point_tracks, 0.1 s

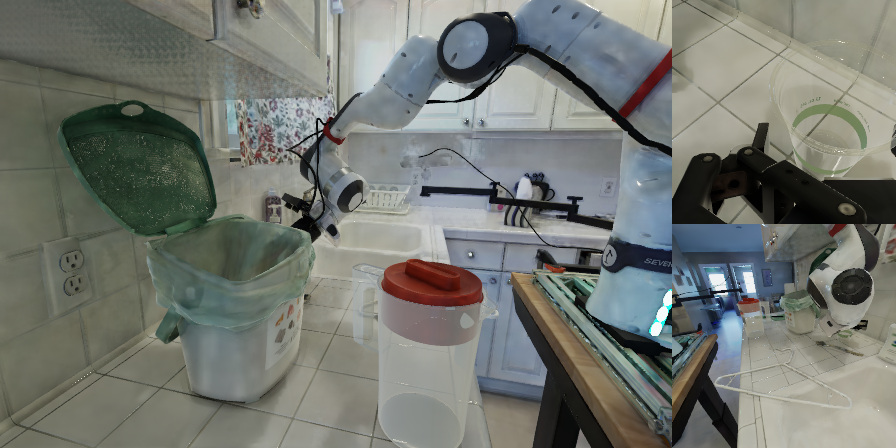R -186 104 847, -75 62 -23, -43 -19 88, 89. Camera 370, 1 -97 -22
0: (300.2, 235.2, 0.874)
1: (269.5, 271.0, 0.799)
2: (259.7, 258.2, 0.895)

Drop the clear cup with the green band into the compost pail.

0: (294.9, 240.0, 0.878)
1: (263.9, 276.5, 0.804)
2: (255.0, 262.9, 0.900)
